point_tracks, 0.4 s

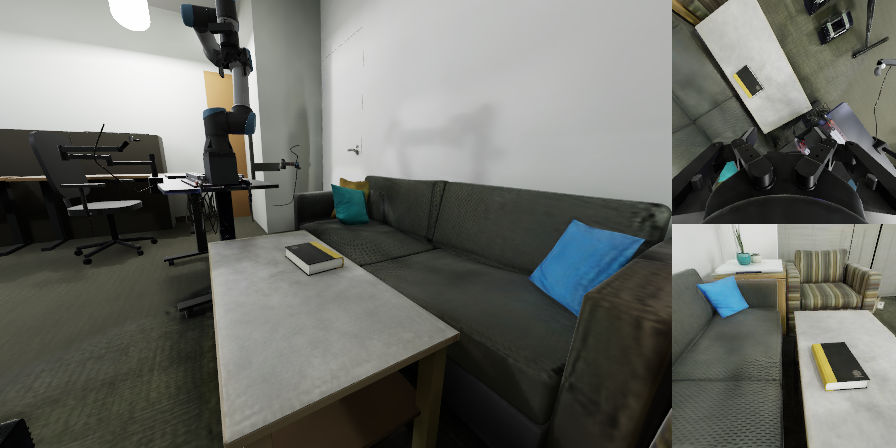R -434 -627 1040, 2 97 23, -100 2 3, 85. Camera 422, 0 -97 -24
0: (229.8, 43.3, 1.013)
1: (245.4, 75.2, 1.039)
2: (220.9, 76.1, 1.042)

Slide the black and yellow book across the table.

0: (231.3, 45.3, 0.984)
1: (247.8, 78.6, 1.014)
2: (221.7, 78.6, 1.008)
